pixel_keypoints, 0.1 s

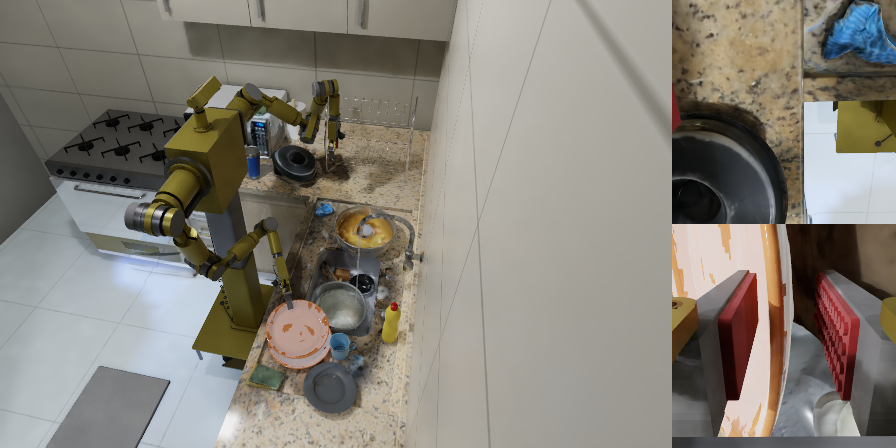R -189 334 1721, 25 96 -14, -18 19 97, 24. L -11 -343 2050, -1 71 70, -21 68 -70, 83. Camera 1634, 0 -72 -69

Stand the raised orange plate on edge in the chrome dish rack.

R447579500455621496454621503 L498363500
